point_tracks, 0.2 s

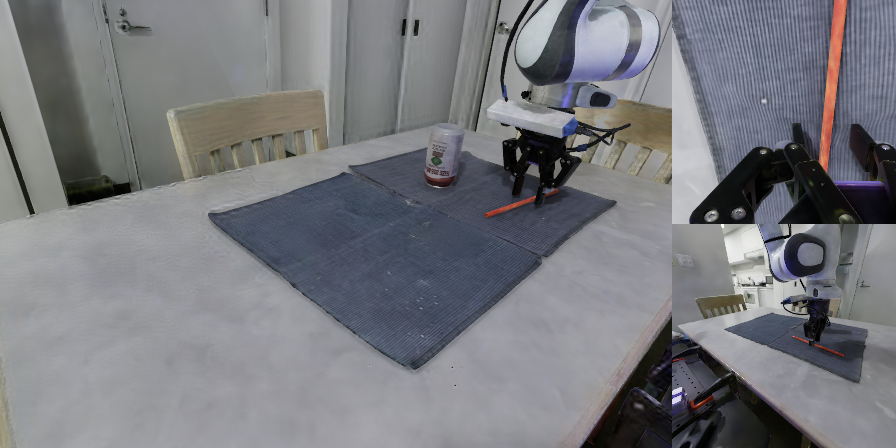R 365 -56 780, -2 88 48, -57 -40 71, 45. Camera 330, 4 -88 -48
0: (544.8, 132.1, 0.722)
1: (544.0, 200.5, 0.757)
2: (513.1, 188.5, 0.803)

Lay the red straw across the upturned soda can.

0: (542.5, 136.8, 0.729)
1: (540.6, 204.6, 0.763)
2: (510.2, 192.3, 0.809)
